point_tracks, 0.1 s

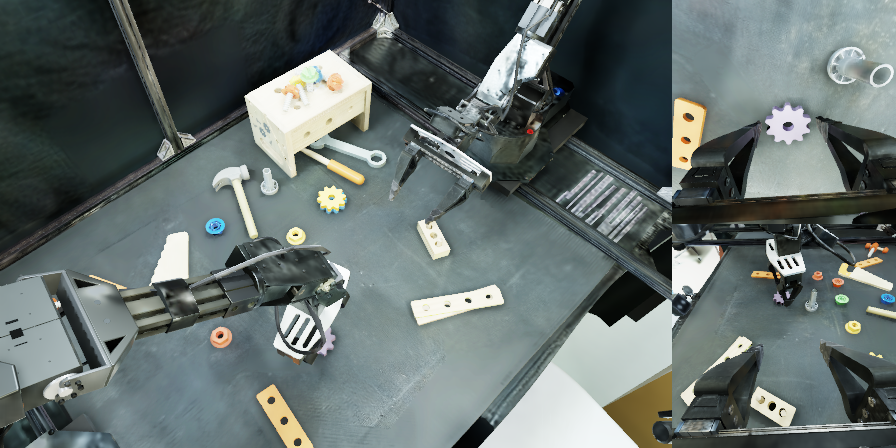R 120 -28 787, -61 79 -4, -74 -55 37, 63. L -31 177 782, -6 53 85, 47 -74 49, 62. Camera 765, 0 -55 -84
0: (457.3, 146.5, 0.791)
1: (433.1, 220.6, 0.771)
2: (391.2, 192.3, 0.802)
10: (318.5, 307.5, 0.680)
11: (328.5, 315.3, 0.802)
12: (303.1, 359.5, 0.762)

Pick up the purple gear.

0: (457.4, 146.5, 0.791)
1: (433.2, 220.7, 0.771)
2: (391.3, 192.4, 0.802)
10: (318.6, 307.7, 0.680)
11: (328.0, 316.5, 0.801)
12: (303.8, 358.6, 0.763)
